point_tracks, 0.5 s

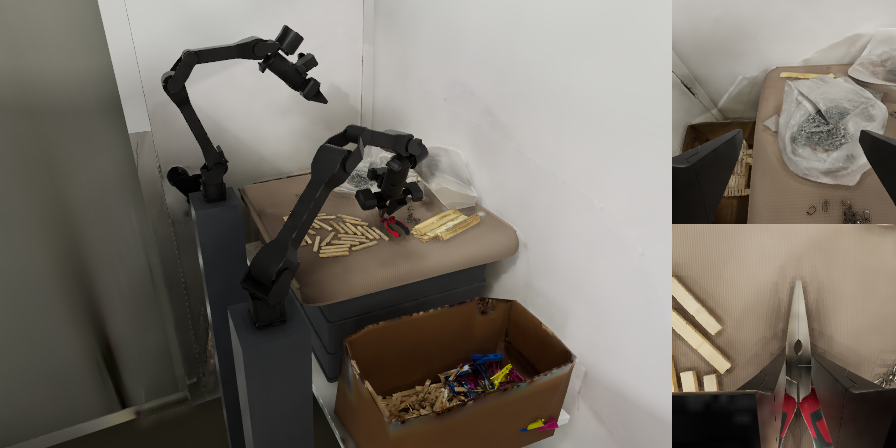R 137 -28 1318, -15 68 71, 92 -16 35, 15. L -53 -394 1441, 71 42 57, 38 46 -80, 86. Camera 632, 1 -88 -48
0: (394.3, 182.5, 1.233)
1: (378.9, 215.0, 1.313)
2: (389.7, 213.1, 1.324)
10: (289.5, 74.1, 1.373)
11: (325.1, 101.6, 1.399)
12: (313.2, 93.4, 1.484)

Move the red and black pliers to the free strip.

0: (375.2, 187.2, 1.119)
1: (374.4, 220.3, 1.209)
2: (381.6, 222.1, 1.202)
